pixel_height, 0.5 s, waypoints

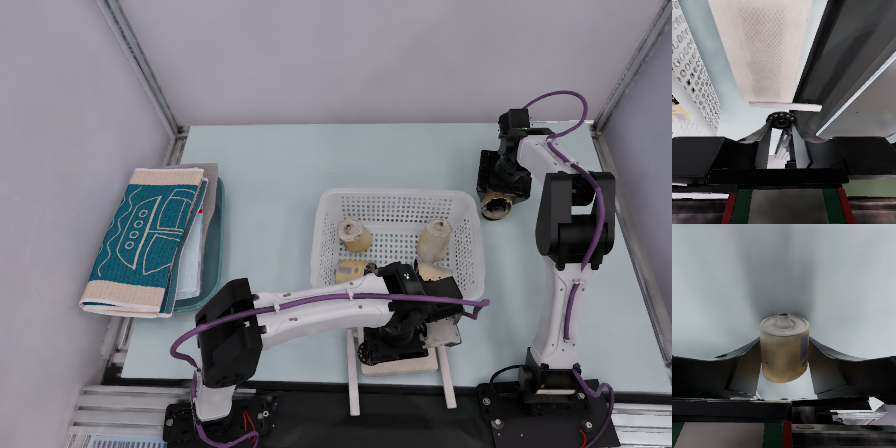R 332 932 650, 6 95 32, 98 1 -21, 63. L 19 852 260, -1 100 0, 13 0 -99, 33. Camera 959, -5 84 53, 100 6 0

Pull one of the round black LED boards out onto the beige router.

R498199023499502499459 L375355076500499500468
